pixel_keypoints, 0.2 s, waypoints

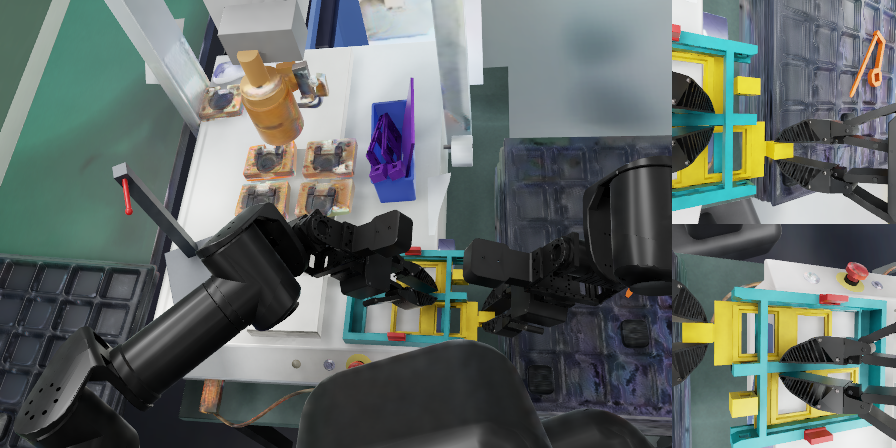R 226 134 956, -28 41 87, 11 -89 45, 16. L 133 103 992, 76 37 53, -12 89 -45, 11. Camera 967, -18 -47 -86

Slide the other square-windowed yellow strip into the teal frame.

R683599507639648510640629502 L530563500588613502589594498
